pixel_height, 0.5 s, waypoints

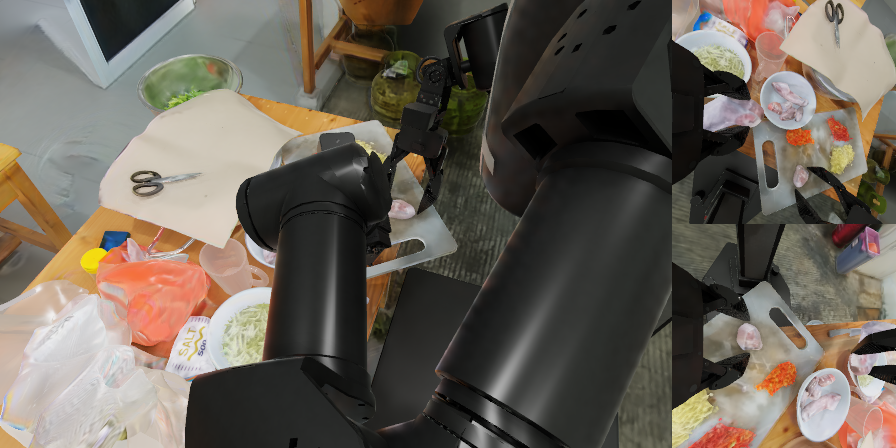R 130 691 594, -21 88 -42, -90 -1 43, 62. L -19 620 407, -18 92 35, 97 12 19, 45. Camera 715, 0 78 62, 100 0 0

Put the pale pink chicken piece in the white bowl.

R402208018501501499485 L325265095500500501491
